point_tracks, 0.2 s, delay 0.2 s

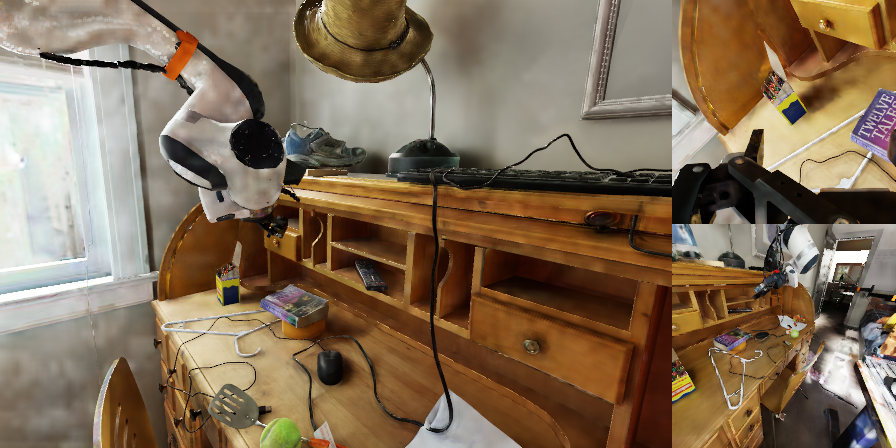R -188 1 738, -26 30 92, 88 46 10, 83. Camera 459, 2 -98 -19
0: (253.9, 205.7, 0.628)
1: (230.9, 213.6, 0.733)
2: (272.7, 235.0, 0.744)

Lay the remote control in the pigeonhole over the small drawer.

0: (316.6, 264.2, 0.575)
1: (316.9, 237.7, 0.699)
2: (332.1, 284.5, 0.690)
